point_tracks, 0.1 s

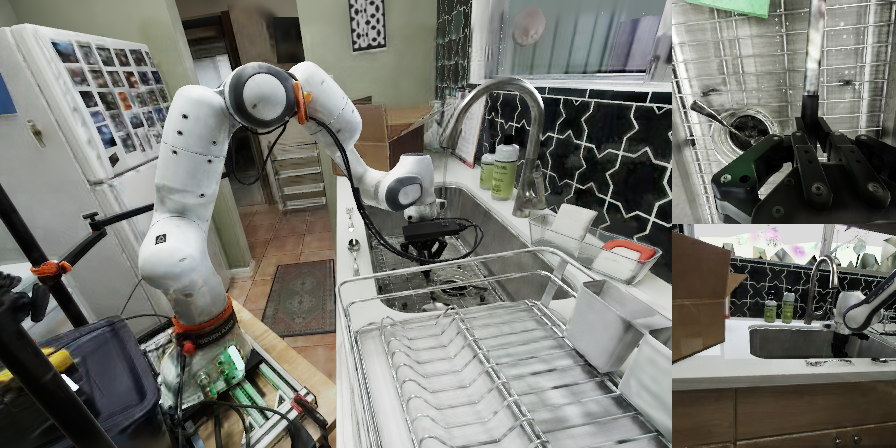R 270 131 900, 19 91 36, -98 13 17, 19. Camera 682, -13 -89 -44
0: (422.1, 231.5, 0.857)
1: (432.2, 266.8, 0.896)
2: (418.7, 268.2, 0.903)

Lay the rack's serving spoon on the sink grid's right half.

0: (430.8, 244.0, 0.868)
1: (434.8, 278.6, 0.912)
2: (428.0, 278.7, 0.917)
